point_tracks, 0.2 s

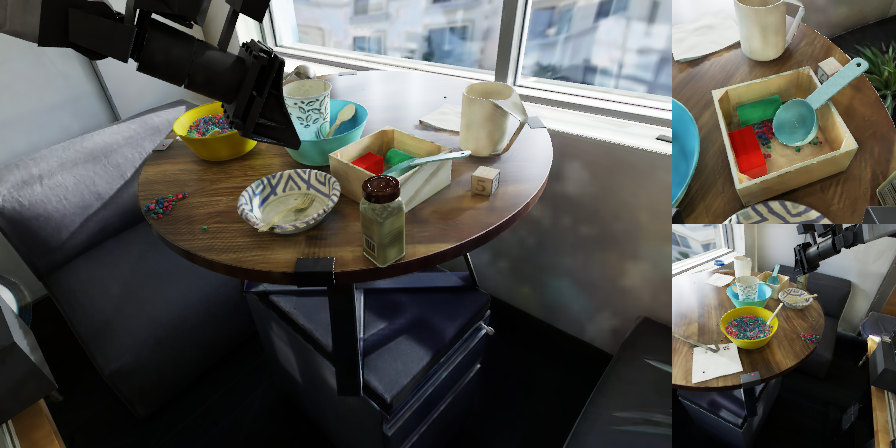R -64 -114 557, 83 21 52, 36 53 -77, 30. Camera 367, -11 -79 -61
0: (198.3, 107.0, 0.494)
1: (283.4, 132.0, 0.576)
2: (293.6, 145.9, 0.537)

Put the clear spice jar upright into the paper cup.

0: (202.6, 103.4, 0.463)
1: (294.5, 123.7, 0.541)
2: (305.8, 138.7, 0.503)
